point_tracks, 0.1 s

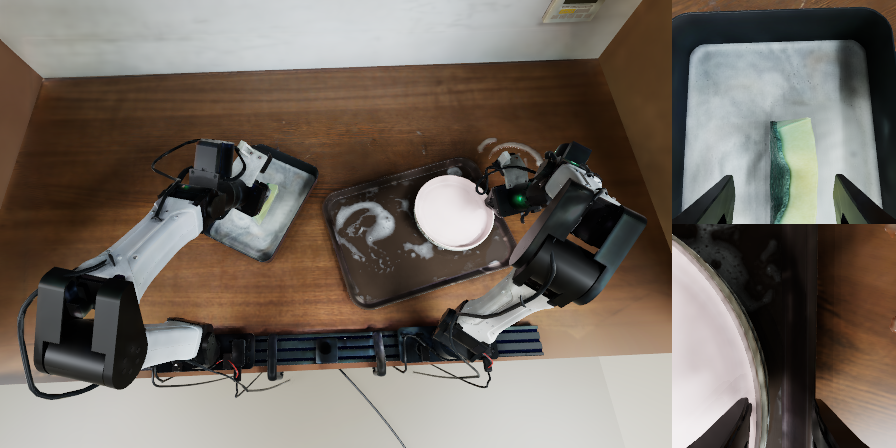R 373 -53 882, -19 4 98, 95 -24 20, 29. L -173 -76 829, 27 -17 95, 89 42 -18, 48. Camera 843, -1 -36 -93
0: (530.3, 195.7, 0.764)
1: (485.3, 203.9, 0.877)
2: (503.6, 199.1, 0.886)
10: (228.5, 194.7, 0.715)
11: (271.2, 195.8, 0.823)
12: (244.8, 183.2, 0.835)

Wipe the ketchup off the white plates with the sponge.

0: (538.5, 194.0, 0.766)
1: (493.1, 201.9, 0.880)
2: (511.4, 197.2, 0.889)
